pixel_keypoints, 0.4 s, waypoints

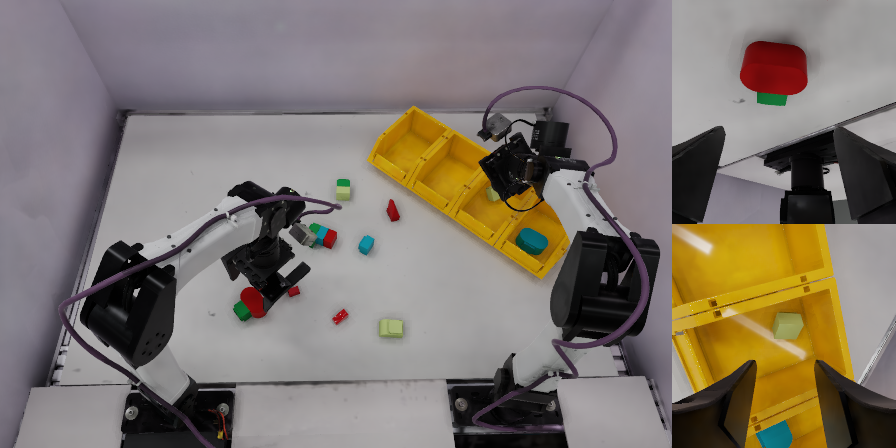R 361 -99 1014, -16 -20 97, 80 -60 1, 46. L -162 126 920, -8 54 84, 74 59 -31, 90. Camera 952, 1 -51 -86

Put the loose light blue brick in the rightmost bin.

R640451483600491472623455495 L409561520433628519403572523
